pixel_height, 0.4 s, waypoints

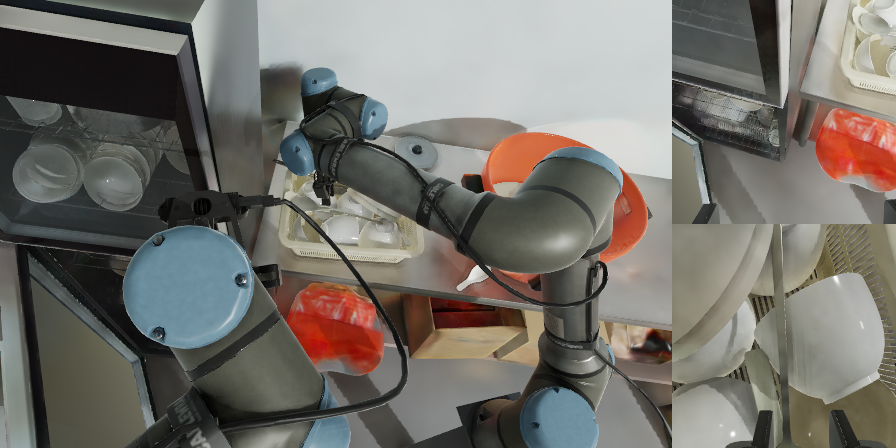R 65 776 625, 17 97 -20, -26 -15 -95, 34. L -101 502 240, -11 89 45, 98 1 22, 88. Camera 932, 9 82 57, 99 -11 0

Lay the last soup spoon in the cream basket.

R329192174500500501500
